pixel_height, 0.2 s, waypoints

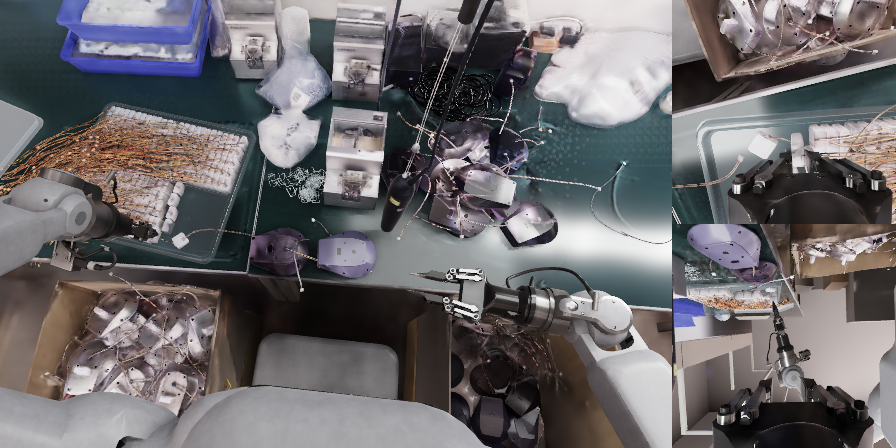R 139 681 137, -97 5 22, -22 -3 -97, 29. L -411 833 282, 6 98 20, -96 0 28, 14. Camera 890, 0 94 34, 100 0 0

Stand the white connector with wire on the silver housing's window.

R415283210500500500501 L155230086500499500496
